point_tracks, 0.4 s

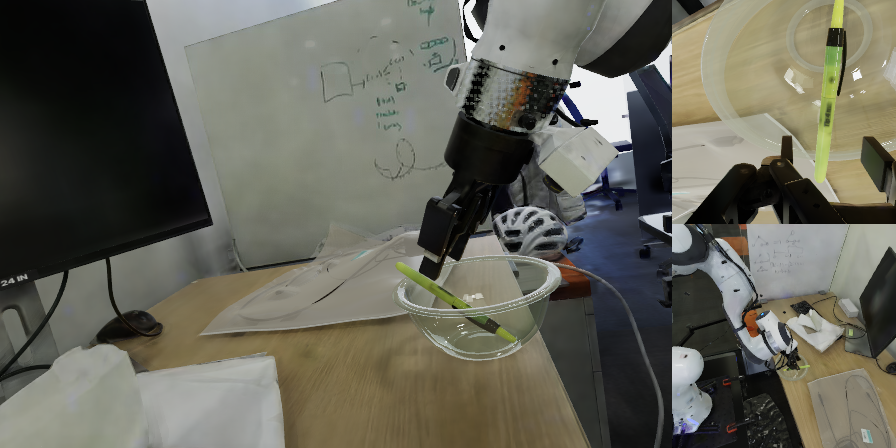R 121 41 513, -19 84 51, -62 30 -72, 56. Camera 245, -21 -96 -16
0: (480.1, 164.2, 0.452)
1: (456.9, 248.8, 0.540)
2: (426.9, 272.5, 0.485)

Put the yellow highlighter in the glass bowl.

0: (484.3, 75.1, 0.425)
1: (481.3, 185.2, 0.511)
2: (437.3, 207.3, 0.432)
